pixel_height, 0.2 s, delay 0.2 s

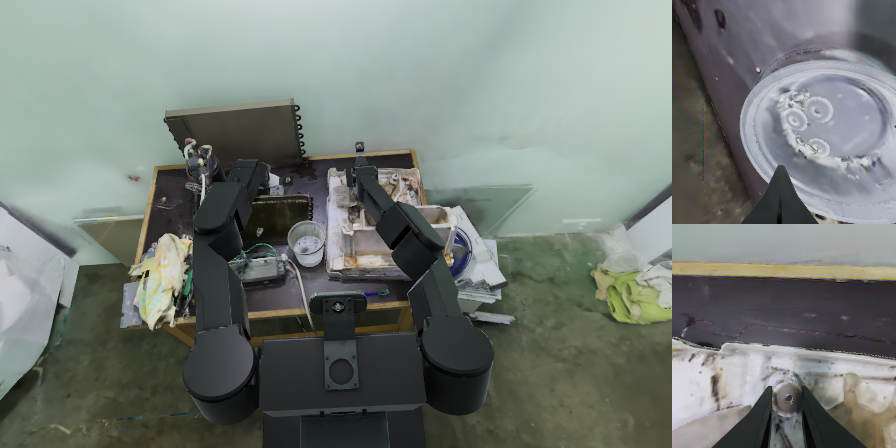R 57 1146 817, -5 80 59, 100 -1 9, 19. L -270 1143 781, -9 91 40, -6 40 -92, 0. Camera 1198, -2 88 48, 100 2 0

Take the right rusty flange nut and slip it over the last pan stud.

R359177044499501500481 L263181072500501498500
